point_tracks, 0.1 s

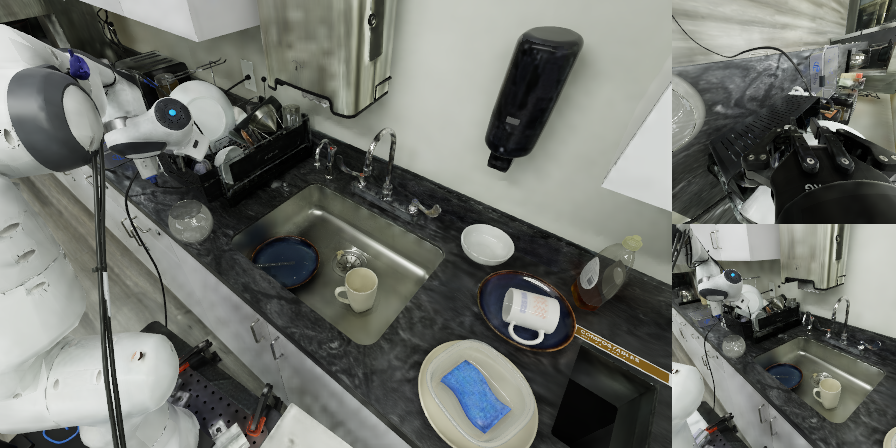R -490 -210 1010, -45 5 89, -38 -92 -14, 30. Camera 744, 0 -71 -70
0: (171.2, 142.3, 0.903)
1: (174.2, 161.0, 1.013)
2: (166.7, 145.2, 1.007)

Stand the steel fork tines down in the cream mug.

0: (172.8, 140.9, 0.916)
1: (176.2, 159.0, 1.027)
2: (168.7, 143.4, 1.020)
